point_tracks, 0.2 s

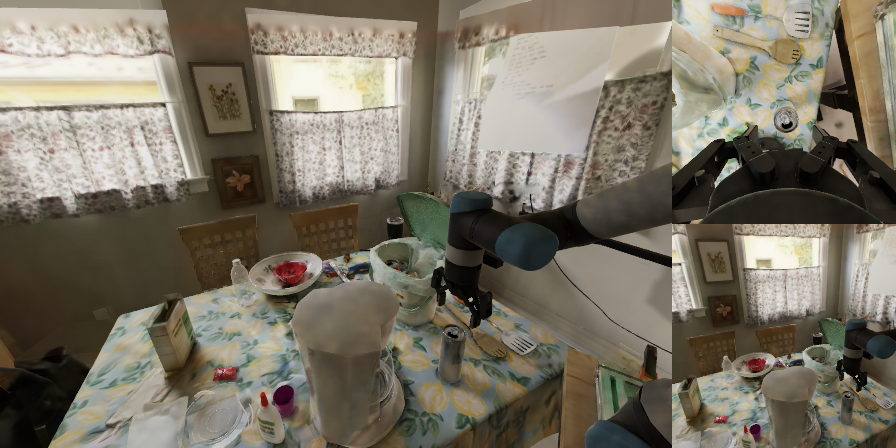R 297 220 633, 7 92 37, 48 30 -83, 85. Camera 663, -7 -93 -36
0: (461.9, 271.6, 0.588)
1: (439.3, 301.6, 0.676)
2: (476.4, 326.5, 0.590)

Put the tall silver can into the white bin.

0: (461.8, 275.5, 0.592)
1: (439.4, 305.2, 0.679)
2: (476.5, 330.2, 0.592)
